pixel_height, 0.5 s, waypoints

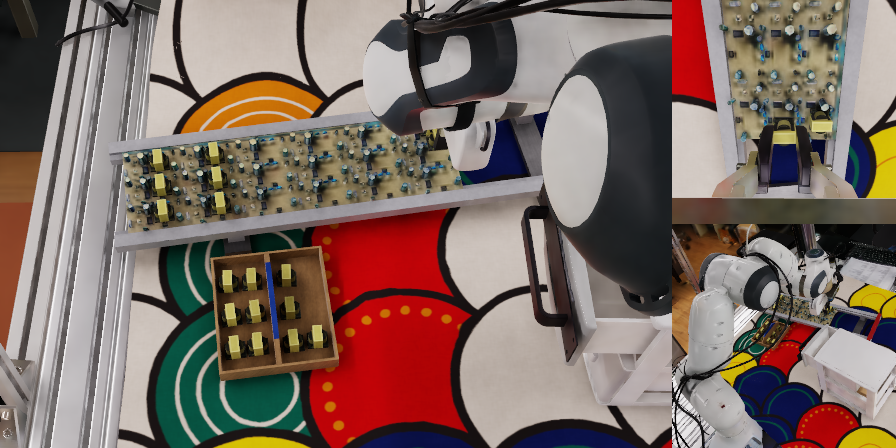R 143 800 643, -2 99 10, -16 -10 98, 17. Camera 892, 2 84 54, 100 -2 0

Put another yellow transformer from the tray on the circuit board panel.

R437143072500500500493
